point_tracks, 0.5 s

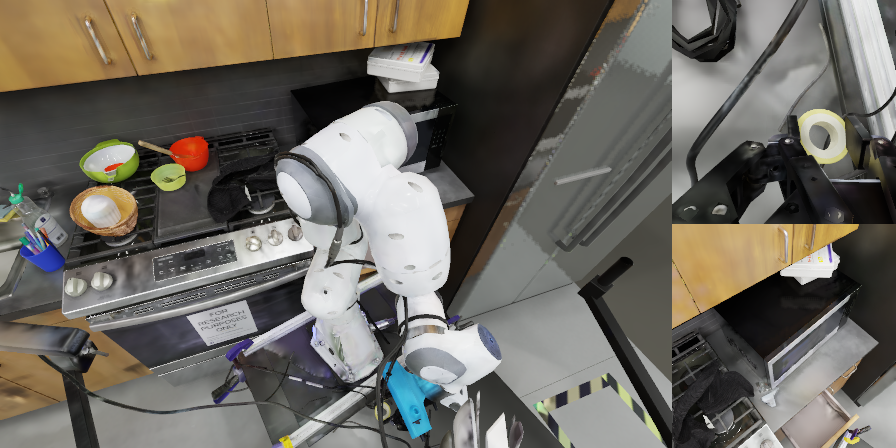R 115 455 773, -50 69 52, -37 -72 59, 39. Camera 1039, 0 -68 -74
0: (414.6, 390.9, 0.710)
1: (389.1, 424.6, 0.756)
2: (378.0, 398.9, 0.790)

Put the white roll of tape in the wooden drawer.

0: (435.7, 364.4, 0.702)
1: (407.3, 394.7, 0.756)
2: (403.8, 386.1, 0.770)
